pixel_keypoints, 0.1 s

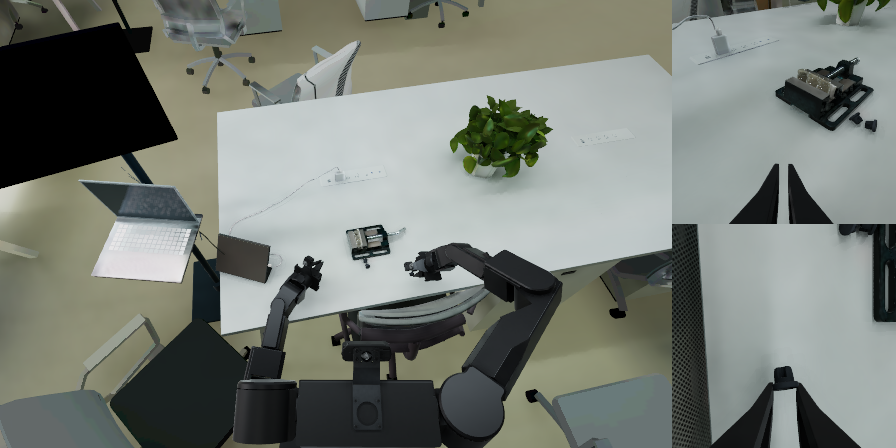R 285 175 1308, -39 39 83, -15 -92 36, 16. L -56 142 1315, 53 -51 68, 83 45 -31, 6. Camera 1257, -1 -55 -84

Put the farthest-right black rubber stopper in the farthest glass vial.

R590551501571569505569559500 L465589500488562499481555501
